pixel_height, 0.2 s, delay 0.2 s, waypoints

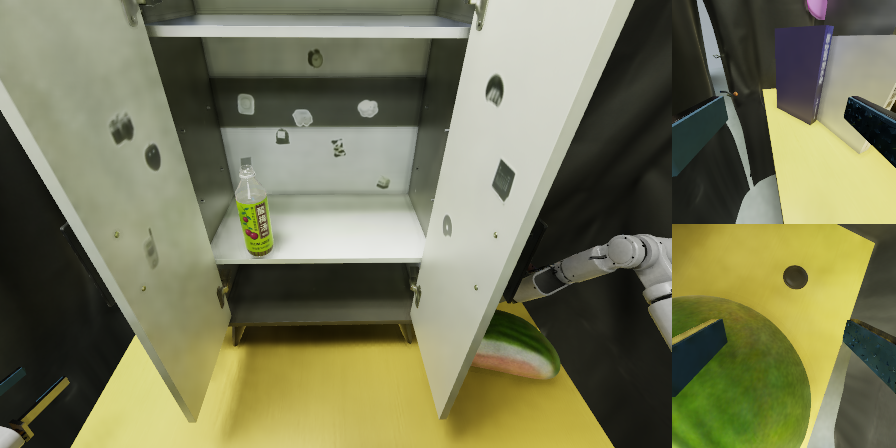R 466 637 579, -12 86 49, 91 -10 40, 94. L -586 616 331, 19 14 97, 98 -1 -19, 94. Base. Camera 812, 0 58 81, 100 0 0

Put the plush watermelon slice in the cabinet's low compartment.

R492296119495554509499 L040381196500505501500 B500500502
